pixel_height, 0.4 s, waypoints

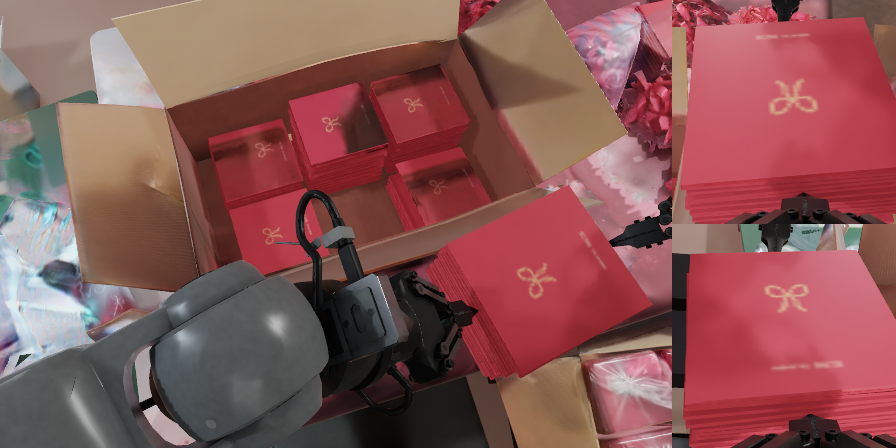R 302 465 162, -73 67 -14, -28 -12 95, 0. L 156 476 93, 72 65 24, 32 0 -95, 0. Camera 910, 4 93 36, 100 -4 0

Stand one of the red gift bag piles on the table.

R578281340498497497500 L476320336499501504500
